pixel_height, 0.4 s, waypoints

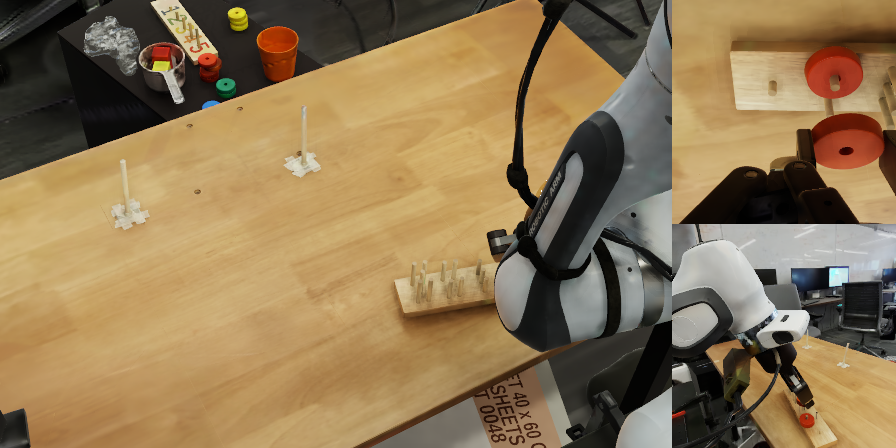R 228 914 738, -10 90 42, -98 -1 -22, 36. Camera 1003, 0 76 65, 100 0 0

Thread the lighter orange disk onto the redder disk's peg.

R520258068500500500464
